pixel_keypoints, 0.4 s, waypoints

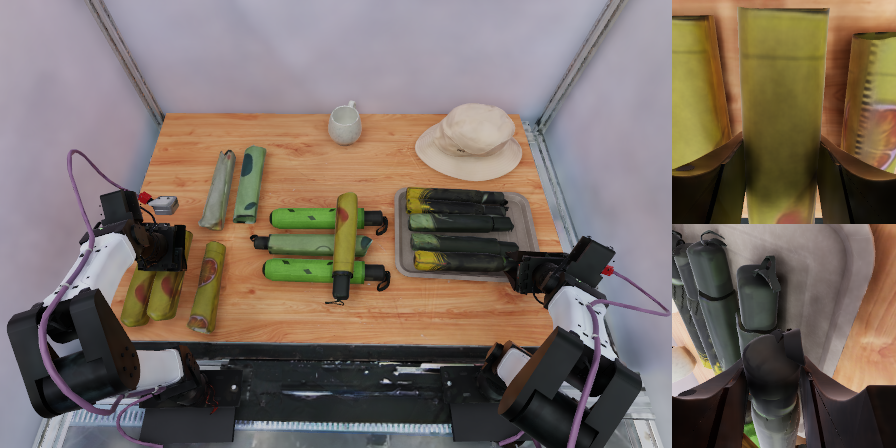R 399 89 864, 10 -17 98, -2 98 17, 34. L -372 92 876, 3 10 99, 100 1 -3, 44. Camera 859, -2 -51 -86

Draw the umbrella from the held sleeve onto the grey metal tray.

R698581498676545500674564496 L312562501348562501329562501
